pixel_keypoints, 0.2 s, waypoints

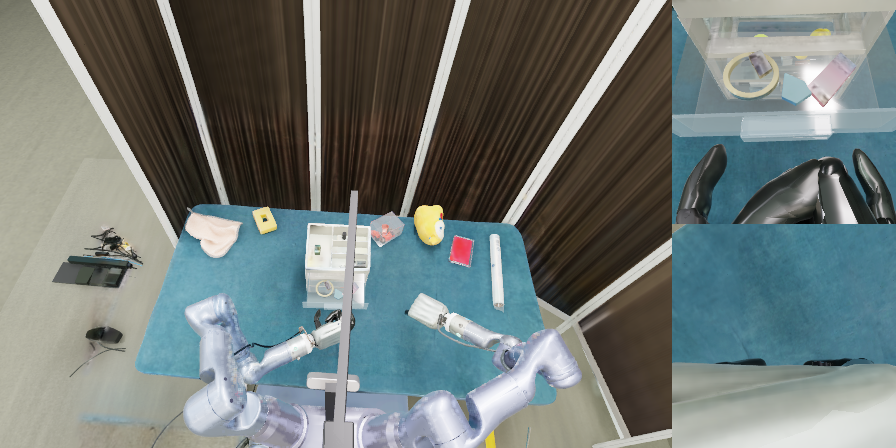R 268 303 1261, -3 57 82, -85 -45 29, 30, tips -5 97 110, -20 125 137, -23 80 86, -37 79 75, -49 78 59. L -6 278 1245, 1 -19 98, 100 5 -1, 90, tips 31 77 129, 42 152 135, 40 80 83, 47 80 63, 64 78 56. Camera 1352, 2 -57 -82

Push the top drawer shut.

R592620500592650499576636501t500500500i500499500l500500500 L497660500518635500480632500t500500500i500499500
